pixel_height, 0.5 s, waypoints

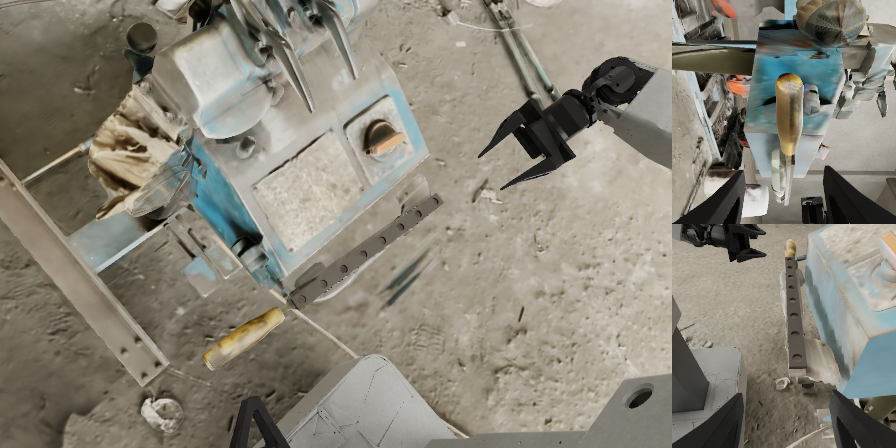R 481 707 367, -73 36 -58, -62 0 78, 53. L 157 776 38, -18 0 98, -2 -100 0, 49. Camera 1535, 30 90 33, 95 -32 0

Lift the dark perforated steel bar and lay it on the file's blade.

done
